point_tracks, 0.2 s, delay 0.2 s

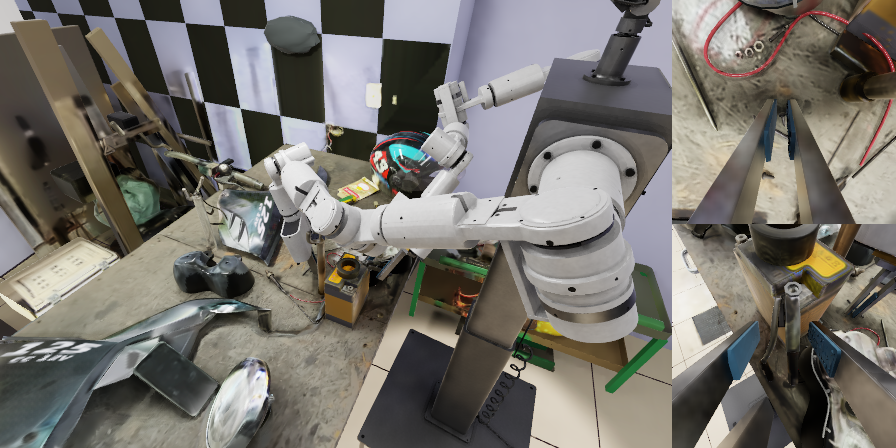R 98 106 818, -60 78 18, -49 -54 69, 49. L -59 123 947, 28 79 54, -1 57 -82, 9. Camera 696, 0 -79 -62
0: (407.1, 229.2, 0.796)
1: (384.1, 276.2, 0.794)
2: (367.9, 258.5, 0.842)
10: (301.0, 234.8, 0.882)
11: (315.1, 270.9, 0.935)
12: (315.7, 263.9, 0.959)

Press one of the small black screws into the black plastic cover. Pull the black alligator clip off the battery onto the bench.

0: (407.1, 229.2, 0.795)
1: (377.9, 269.8, 0.809)
2: (373.2, 264.7, 0.822)
10: (301.2, 234.6, 0.882)
11: (315.4, 269.7, 0.939)
12: (315.8, 264.6, 0.956)
